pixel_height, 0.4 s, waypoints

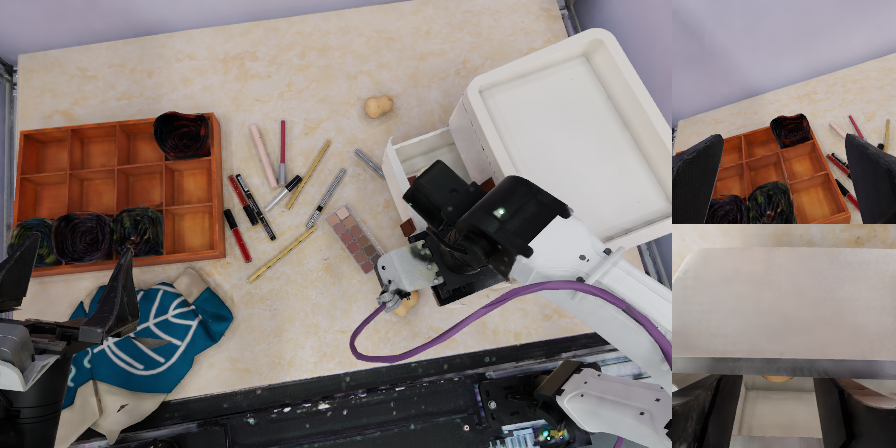R 199 638 104, 4 100 -3, -37 4 93, 51. L -272 446 76, 15 -13 98, 98 15 -13, 89. Camera 764, 0 97 23, 100 0 0

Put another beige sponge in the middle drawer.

R480248197526498526501
